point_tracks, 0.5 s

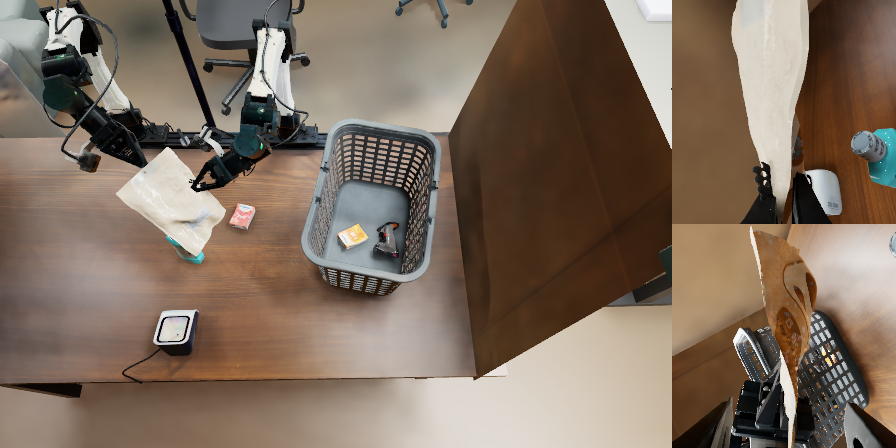R -450 -144 983, 67 71 23, -23 -9 97, 57. L -330 -88 1018, -86 51 7, -5 -20 98, 9. Camera 1192, 1 -45 -89
0: (97.2, 120.9, 0.955)
1: (135.3, 160.1, 0.946)
2: (142.3, 161.8, 1.020)
10: (239.2, 160.4, 1.010)
11: (198.2, 186.1, 1.032)
12: (194.8, 187.5, 1.004)

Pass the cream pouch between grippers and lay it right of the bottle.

0: (107.9, 128.8, 0.963)
1: (144.6, 169.1, 0.954)
2: (150.7, 170.0, 1.028)
10: (239.3, 160.3, 1.010)
11: (197.7, 186.2, 1.028)
12: (195.4, 187.2, 1.008)
